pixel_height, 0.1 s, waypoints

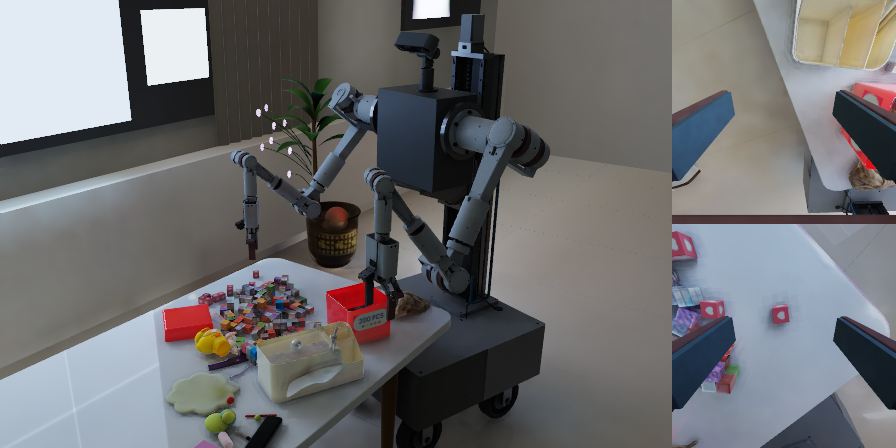R -274 833 1985, 0 100 0, -3 0 100, 78. L 105 732 1386, -1 100 0, -53 0 85, 78. Camera 915, 0 34 94, 100 0 0

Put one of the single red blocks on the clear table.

R254255079500501499497 L380312184500500500500
